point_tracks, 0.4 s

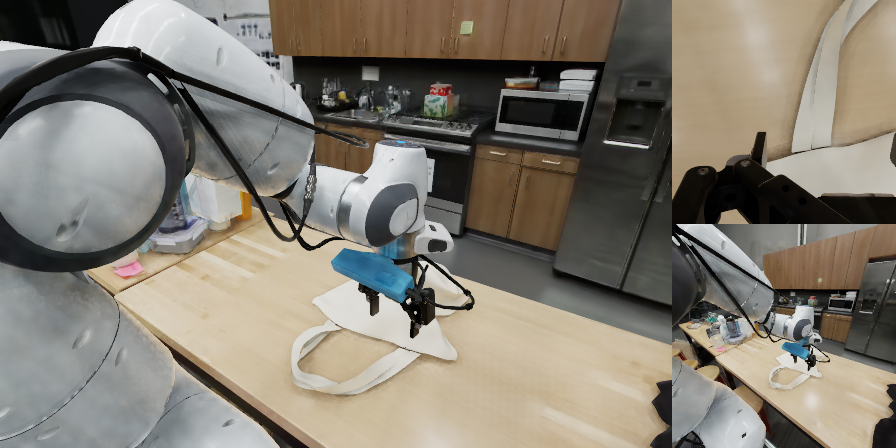R 107 188 724, 3 90 43, -72 -28 64, 88. Camera 617, -4 -90 -44
0: (395.8, 270.0, 0.672)
1: (418.3, 338.4, 0.690)
2: (371.1, 312.5, 0.759)

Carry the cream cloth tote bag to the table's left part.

0: (392.6, 278.9, 0.689)
1: (414.1, 345.6, 0.706)
2: (369.5, 318.6, 0.777)
